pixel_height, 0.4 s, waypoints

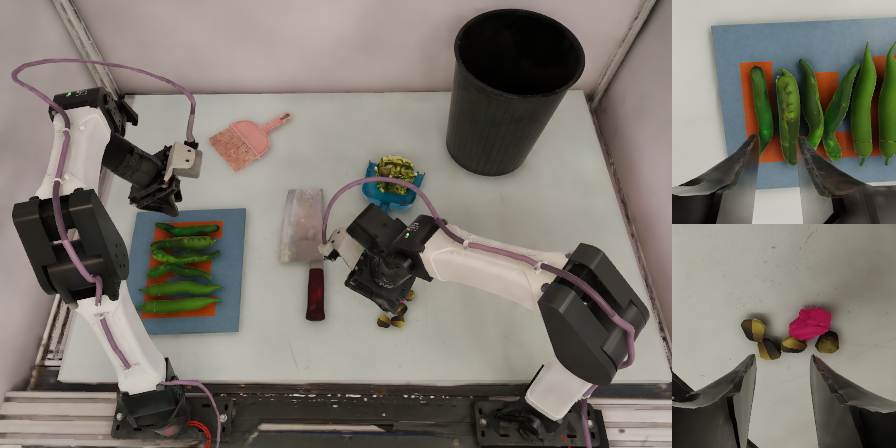R 76 900 381, -24 96 17, 47 -4 88, 38. L -308 819 531, 57 82 -2, -1 -1 -100, 26. Camera 968, -2 86 51, 100 2 0

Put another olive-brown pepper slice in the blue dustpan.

R386309052494486498501 L176203149500500500501
